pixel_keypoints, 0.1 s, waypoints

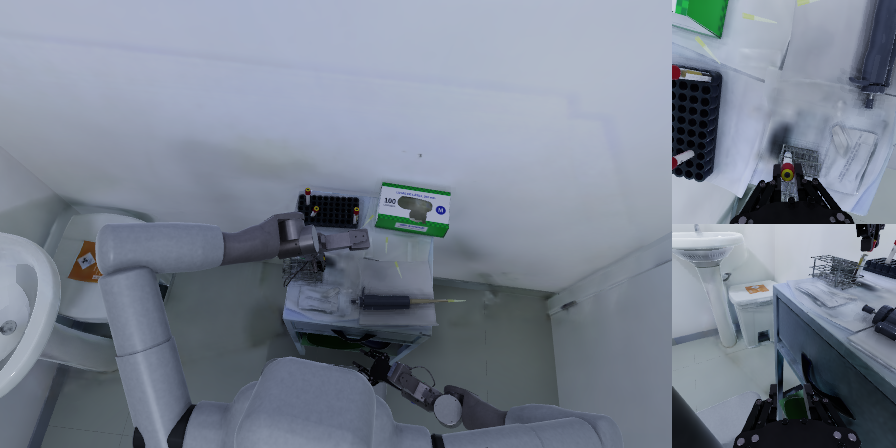R 68 366 1141, -80 -32 50, 53 -77 35, 30. L -38 95 1125, 18 26 95, 15 95 -28, 15. Camera 1147, 2 -41 -91

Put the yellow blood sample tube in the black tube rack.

R563733499521711501528690499 L477534475489557478487542477
